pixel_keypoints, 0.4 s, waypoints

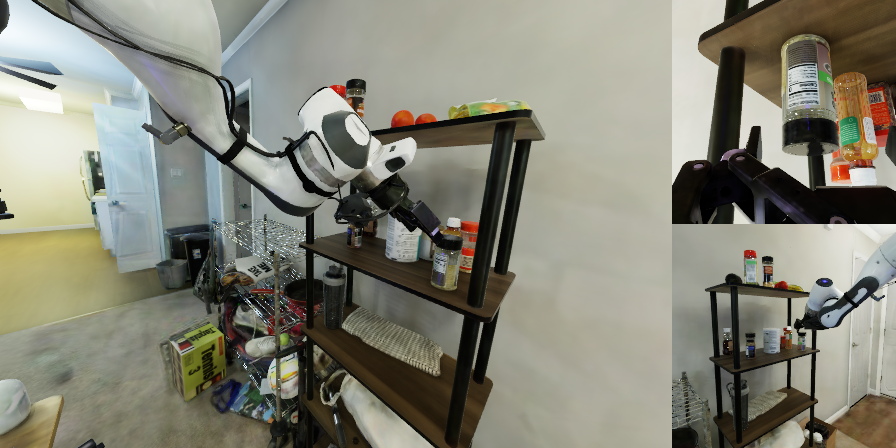R 196 23 487, 68 66 31, -22 -22 95, 87. Camera 247, 2 -98 -22

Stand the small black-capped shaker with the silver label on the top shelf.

R558455500609524500578504500
